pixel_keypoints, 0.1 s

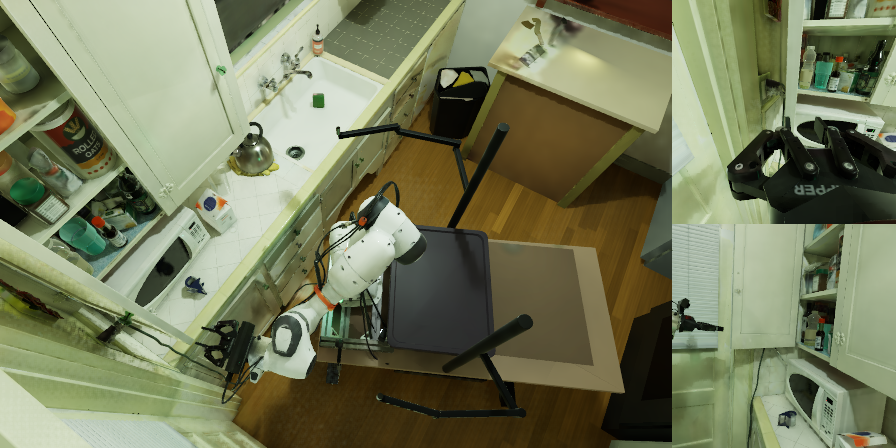R -396 333 1175, -96 -17 23, 26 -87 43, 42. Camera 1644, 0 -46 -89

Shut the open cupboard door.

R389705496351696503354685489
